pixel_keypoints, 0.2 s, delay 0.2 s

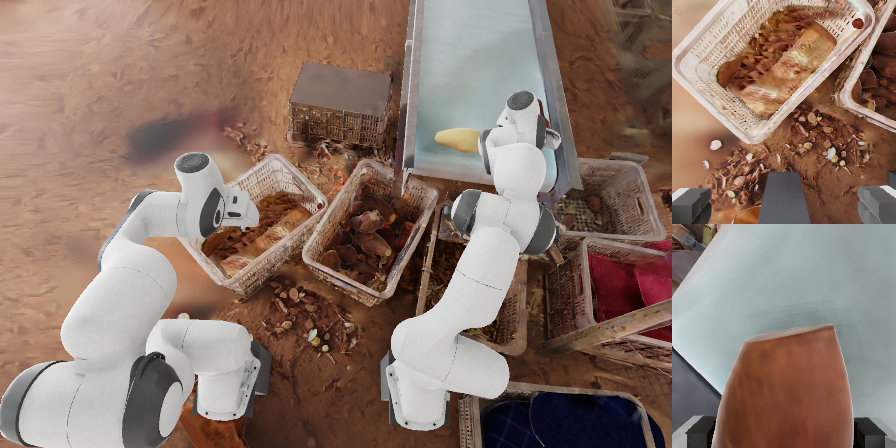R 672 -290 1269, 53 22 82, -68 -47 56, 67. L -307 7 1011, -2 49 87, 100 5 0, 78. Camera 1535, 1 -46 -89

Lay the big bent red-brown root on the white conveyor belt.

R688354508698376517686370498
